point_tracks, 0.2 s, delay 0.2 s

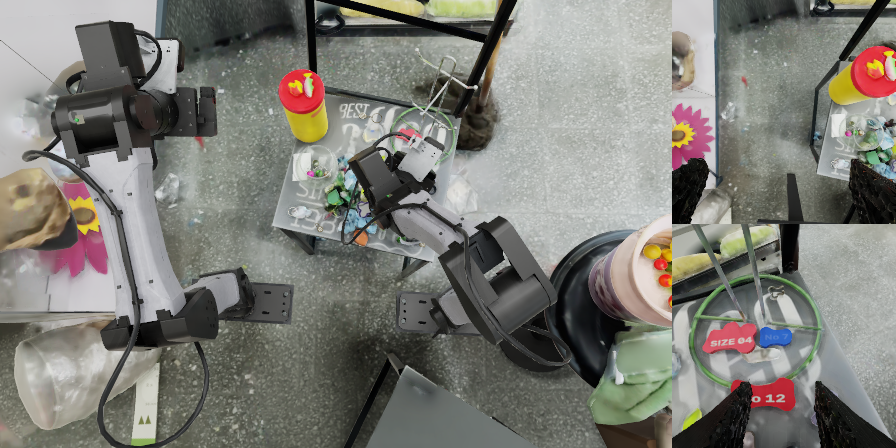R 168 -122 969, 44 -48 76, 83 55 -13, 44. L -237 -175 723, 4 -27 96, 100 2 -3, 94. Camera 982, -3 -21 -98
0: (398.0, 189.5, 0.879)
1: (404.9, 156.3, 0.974)
2: (431.2, 172.8, 0.965)
10: (148.4, 113.4, 0.607)
11: (218.2, 110.3, 0.721)
12: (144.4, 109.1, 0.725)

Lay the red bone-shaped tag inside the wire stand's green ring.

0: (391.9, 188.5, 0.851)
1: (390.9, 164.8, 0.961)
2: (418.9, 179.0, 0.953)
10: (148.4, 113.5, 0.607)
11: (218.2, 110.3, 0.721)
12: (144.4, 109.1, 0.724)
